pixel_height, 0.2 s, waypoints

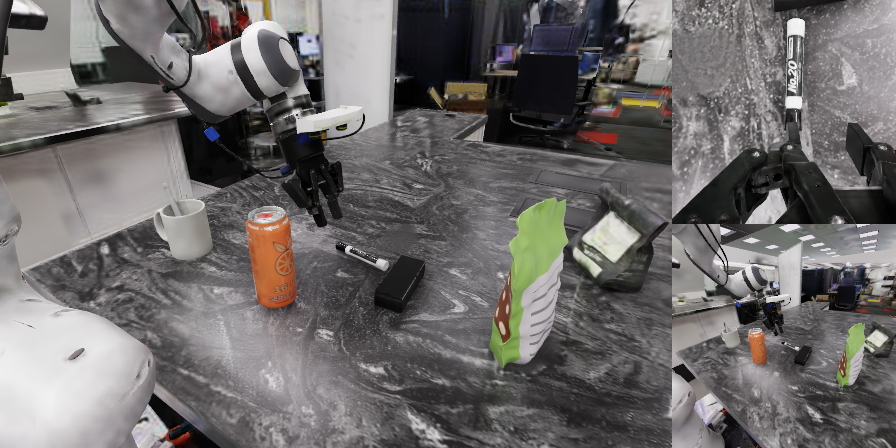R -21 316 634, 34 90 -28, -64 0 -76, 39. Camera 397, -1 47 88, 100 3 0

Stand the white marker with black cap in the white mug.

R339219076492504492501
